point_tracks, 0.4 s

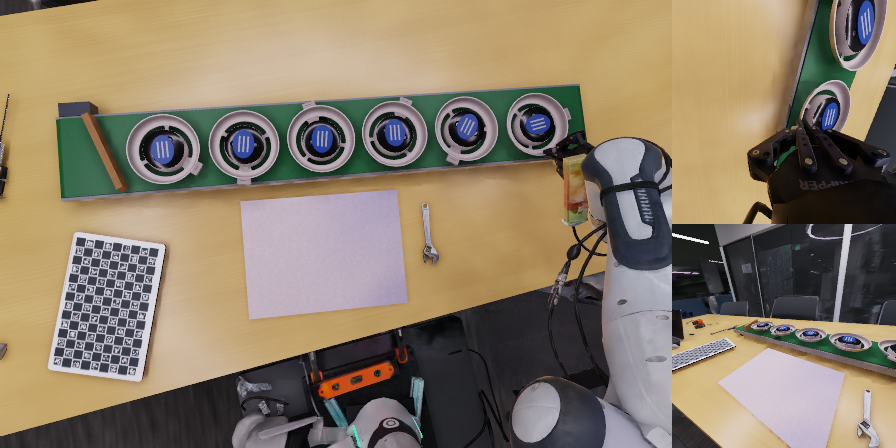R 492 -163 868, -24 -38 89, -27 -86 -44, 5. Camera 893, 9 -6 -99
0: (594.6, 165.8, 0.761)
1: (550.3, 158.3, 0.874)
2: (550.1, 148.0, 0.863)

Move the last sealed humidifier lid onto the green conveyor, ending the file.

0: (594.4, 166.4, 0.760)
1: (550.1, 165.9, 0.880)
2: (549.7, 141.2, 0.854)
